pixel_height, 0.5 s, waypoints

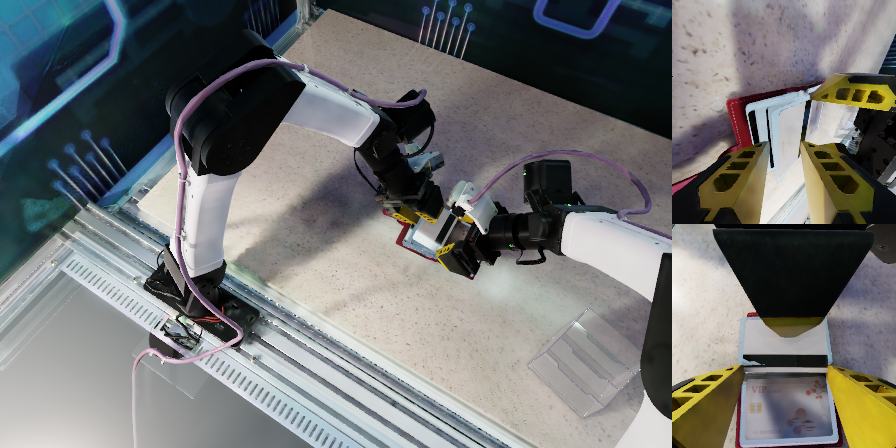R 207 678 353, -58 74 34, 52 2 85, 85. L 158 671 383, 55 76 -35, 67 -65 -36, 34. Camera 705, 0 87 49, 100 0 0

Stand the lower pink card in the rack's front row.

R452236029507499510498 L430225026499500496501
